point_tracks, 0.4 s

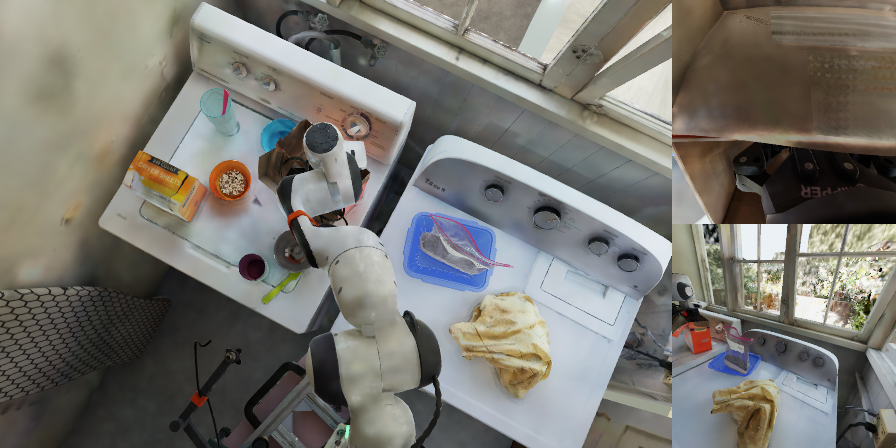R -5 -128 1306, 7 13 99, -76 -63 14, 20. Camera 1375, 0 -20 -98
0: (330.7, 165.6, 1.188)
1: (340.0, 181.4, 1.303)
2: (328.7, 172.1, 1.309)

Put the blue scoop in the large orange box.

0: (329.3, 165.6, 1.197)
1: (336.8, 178.4, 1.314)
2: (330.2, 172.8, 1.317)
